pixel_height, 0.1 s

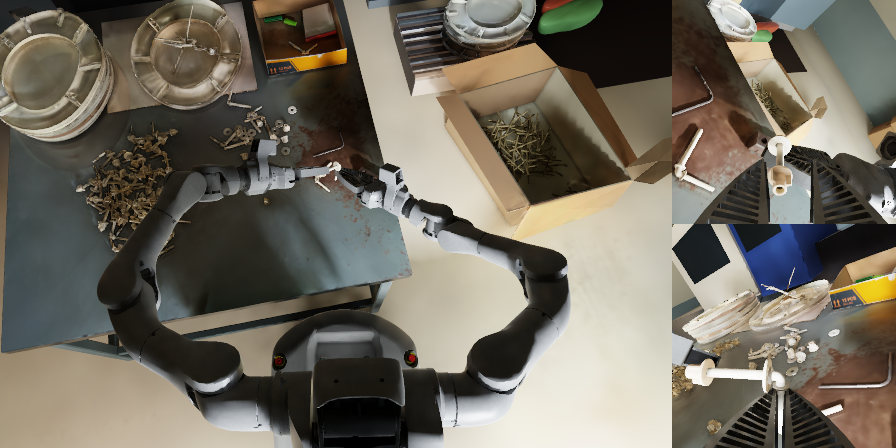R 7 1272 629, -77 29 57, 64 42 64, 5. L -50 1205 602, 77 53 35, 63 -68 -38, 38. Camera 1389, 0 94 34, 100 0 0

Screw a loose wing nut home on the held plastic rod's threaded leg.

R340172118500500500495 L318173175497485489501
